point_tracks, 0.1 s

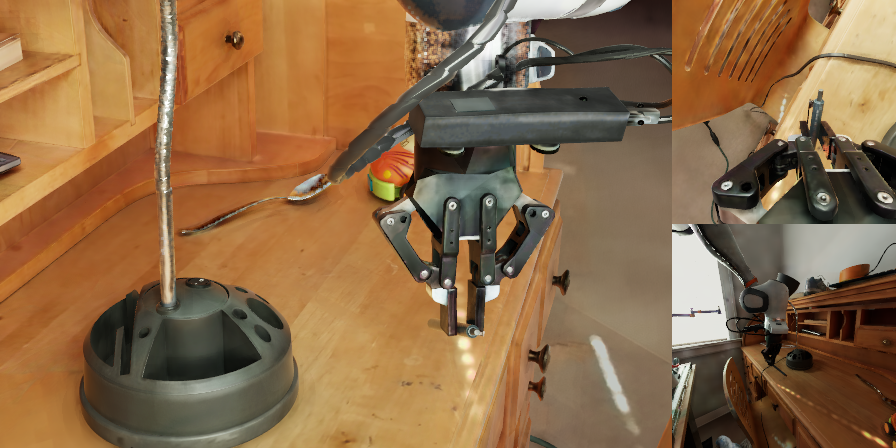R 94 68 743, 3 97 24, -99 6 -15, 12. Camera 463, 0 -91 -42
0: (462.7, 156.9, 0.714)
1: (482.8, 314.4, 0.746)
2: (440.8, 317.8, 0.741)

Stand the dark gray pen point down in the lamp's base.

0: (450.4, 120.2, 0.727)
1: (457.7, 283.3, 0.741)
2: (430.3, 282.5, 0.741)
